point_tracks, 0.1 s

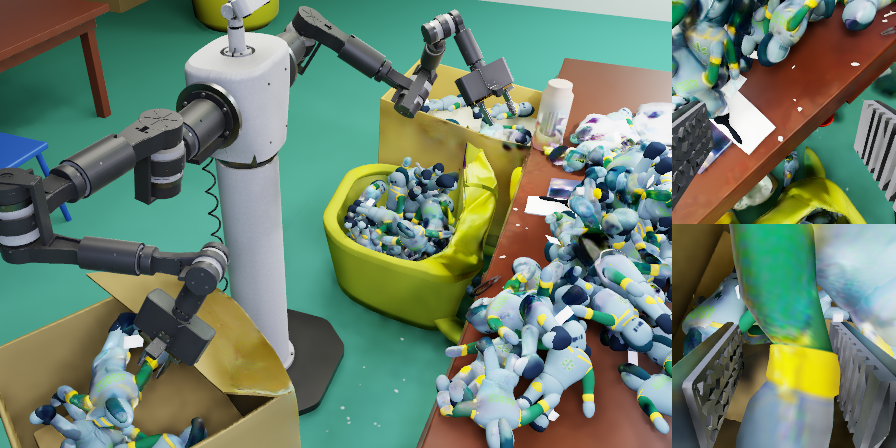R -362 278 1365, -50 77 40, -81 -58 10, 38. L 447 -293 1866, 45 89 5, -87 45 -23, 66. Camera 1767, 0 -83 -56
0: (177.8, 321.1, 1.318)
1: (164.5, 373.2, 1.362)
2: (141.5, 355.5, 1.368)
10: (481.9, 75.5, 1.859)
11: (488.2, 122.3, 1.856)
12: (514.1, 109.2, 1.875)

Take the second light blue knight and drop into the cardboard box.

0: (166.3, 320.6, 1.324)
1: (144.5, 364.7, 1.373)
2: (137.2, 358.2, 1.376)
